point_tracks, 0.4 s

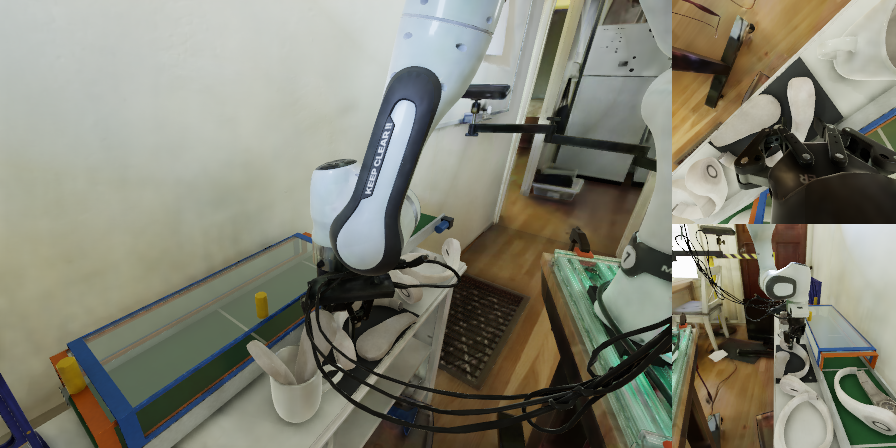R 4 220 655, 1 91 41, -98 9 -16, 54. Camera 514, 0 -91 -42
0: (337.4, 283.6, 0.606)
1: (355.9, 331.4, 0.661)
2: (319.8, 336.5, 0.649)

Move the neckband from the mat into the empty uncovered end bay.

0: (338.2, 285.2, 0.608)
1: (354.3, 332.6, 0.664)
2: (320.0, 336.9, 0.652)
